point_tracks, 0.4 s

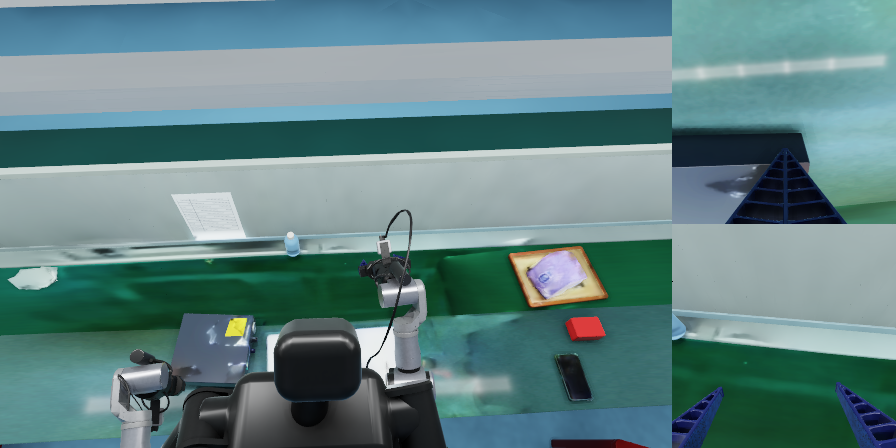R 147 118 1383, -15 -32 94, 98 -17 9, 103. L -523 522 1292, -7 48 87, -100 -3 -7, 0. Camera 1429, 0 -56 -83
0: (388.5, 273.7, 1.270)
1: (361.5, 261.8, 1.377)
2: (396.7, 255.4, 1.389)
10: (160.2, 382.3, 1.188)
11: (168.5, 387.7, 1.292)
12: (174.9, 387.7, 1.293)

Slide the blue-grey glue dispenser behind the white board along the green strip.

10: (161.7, 383.1, 1.227)
11: (170.0, 388.1, 1.331)
12: (176.2, 388.4, 1.332)
